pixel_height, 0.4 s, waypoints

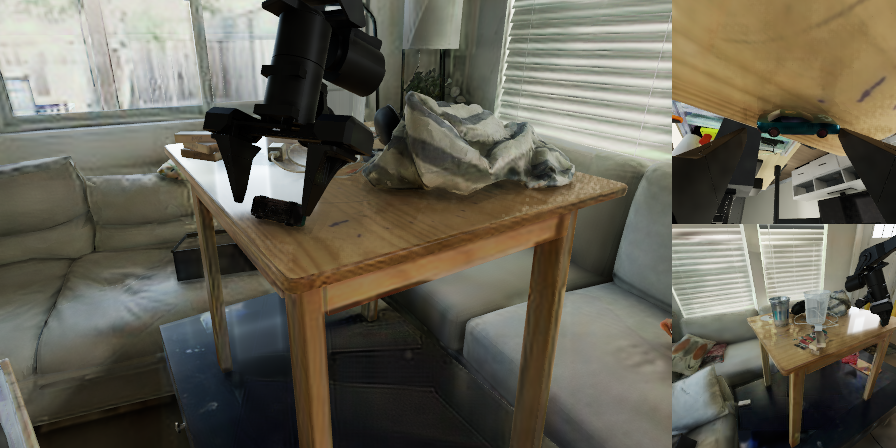R -71 154 436, -20 91 -37, 87 -1 -49, 86. Camera 182, -1 39 92, 100 1 0

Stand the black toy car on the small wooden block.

R282205018500502500500
